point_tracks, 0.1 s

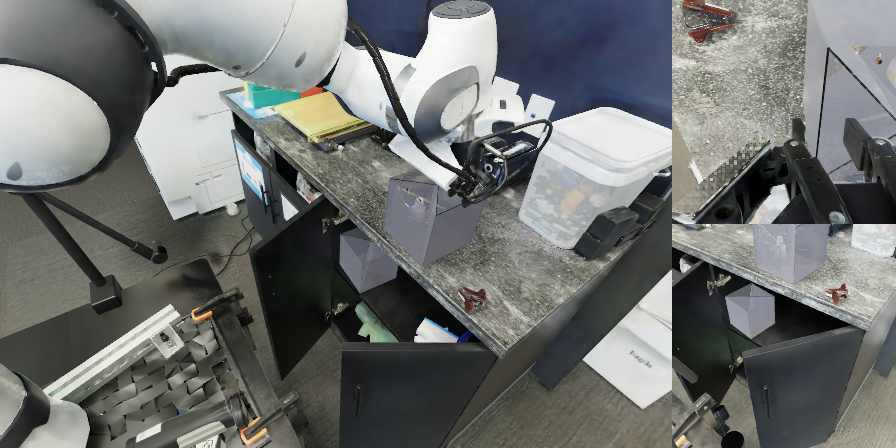R 243 -55 684, 26 60 75, -51 -58 64, 35. Camera 984, 0 -74 -67
0: (460.5, 148.8, 0.594)
1: (470.5, 203.3, 0.667)
2: (449.8, 188.6, 0.702)

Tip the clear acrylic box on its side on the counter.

0: (460.6, 166.4, 0.630)
1: (469.9, 216.2, 0.703)
2: (450.5, 201.5, 0.738)
